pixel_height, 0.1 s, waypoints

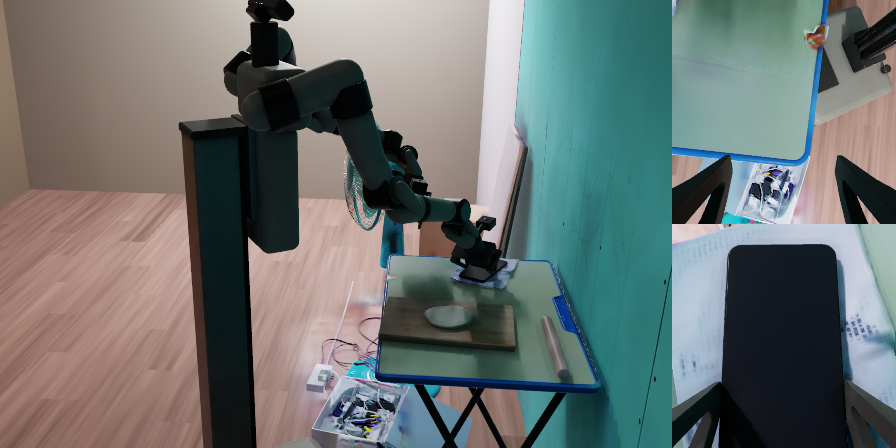R 386 818 1895, 34 81 47, 82 -1 -57, 76. L 200 732 2018, -15 84 -52, -98 -19 -3, 66. Base. Camera 835, 0 34 94, 100 0 0

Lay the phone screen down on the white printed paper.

R481270015500500501489 L407223100505505497501 B500500500
